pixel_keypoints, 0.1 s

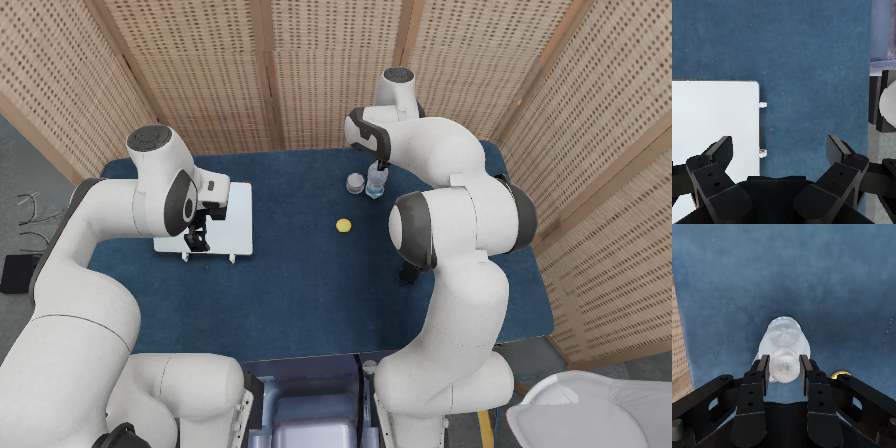R 133 -187 1197, -3 46 89, 6 88 -46, 27. L -295 14 923, 0 46 89, 0 89 -46, 85. Camera 1149, 2 -46 -89

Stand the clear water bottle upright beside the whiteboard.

R551358477544396474545404484 L363469517381538516387477515
